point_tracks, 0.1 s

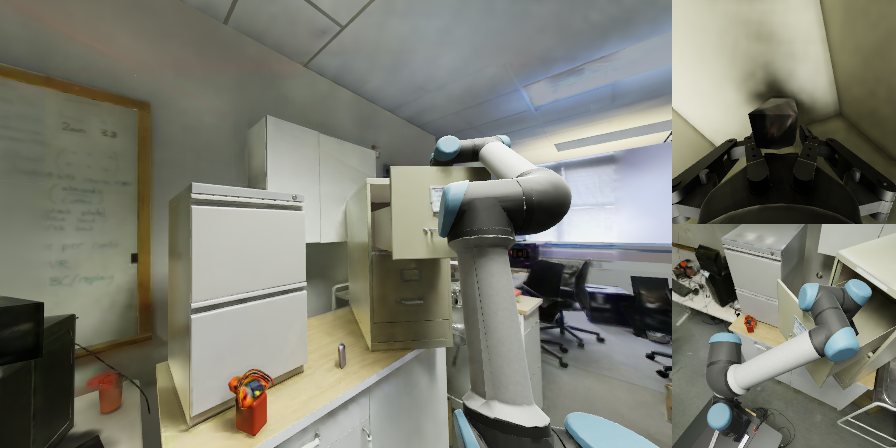R 390 21 837, -6 96 -25, 94 -3 -34, 55. Camera 543, -2 -100 3
0: (442.8, 198.5, 0.867)
1: (433.3, 230.0, 0.849)
2: (456.2, 229.6, 0.824)

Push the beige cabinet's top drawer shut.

0: (442.7, 183.7, 0.864)
1: (429.5, 215.0, 0.868)
2: (451.5, 216.4, 0.848)
